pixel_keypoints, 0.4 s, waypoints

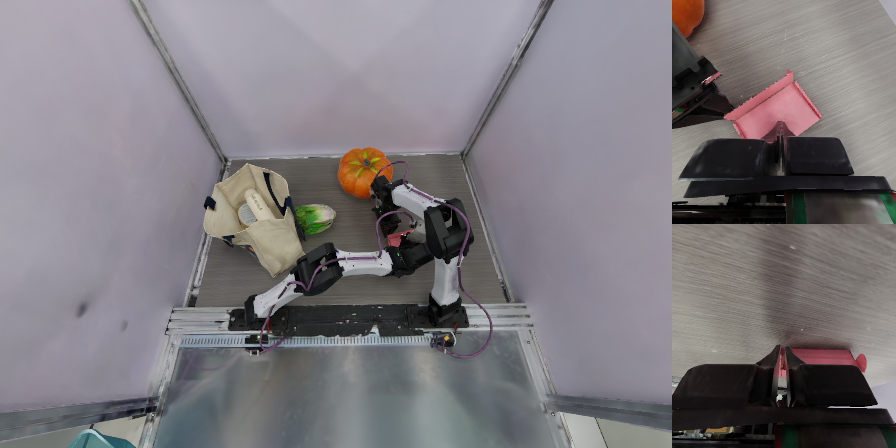R 198 36 1038, 1 46 89, 96 -25 11, 8. L 274 83 991, 34 -42 84, 93 31 -21, 0. Camera 951, -3 -50 -87

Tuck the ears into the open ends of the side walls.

R554490498548513499551511498 L568560498575536499570532499
